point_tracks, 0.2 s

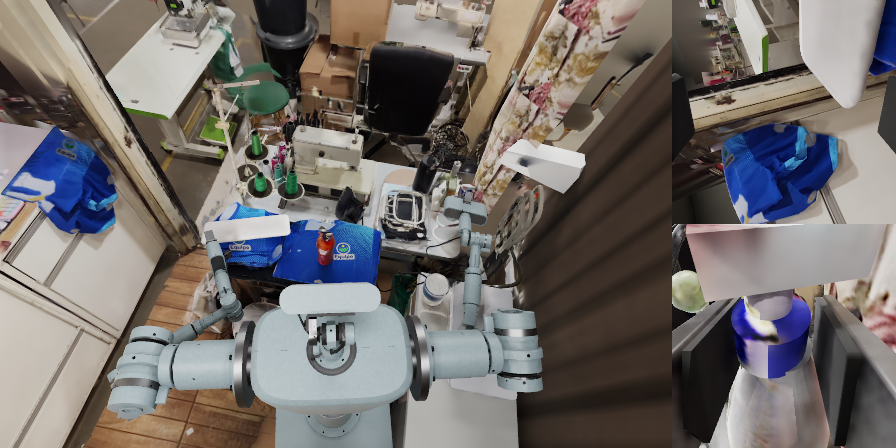R 525 -131 1516, 26 -60 76, 96 25 -14, 32. L -465 72 1386, -42 -55 73, 0 80 60, 88. Camera 1431, 1 -51 -86
0: (464.9, 208.5, 1.425)
1: (458.5, 190.4, 1.520)
2: (471.4, 193.4, 1.512)
10: (217.4, 263.4, 1.299)
11: (214.2, 254.2, 1.419)
12: (208.4, 232.0, 1.354)

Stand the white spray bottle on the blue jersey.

0: (465.6, 207.8, 1.413)
1: (463.1, 190.3, 1.505)
2: (468.1, 191.5, 1.502)
10: (217.3, 262.7, 1.299)
11: (214.1, 253.6, 1.418)
12: (208.1, 231.4, 1.353)
